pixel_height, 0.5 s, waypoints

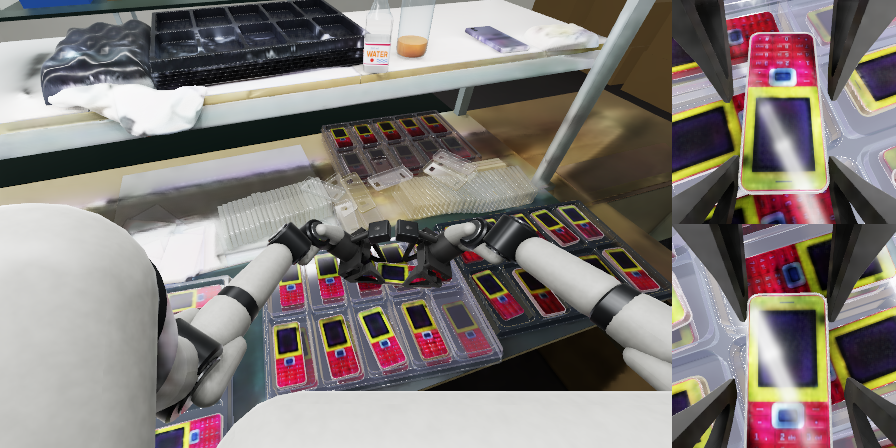R 158 599 438, -57 82 6, 12 1 99, 68. L 99 604 443, 76 64 -10, -14 1 -99, 54. Base. Camera 660, 0 72 70, 100 0 0

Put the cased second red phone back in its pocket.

R407273058500500500502 L381270057499500501493 B500499500
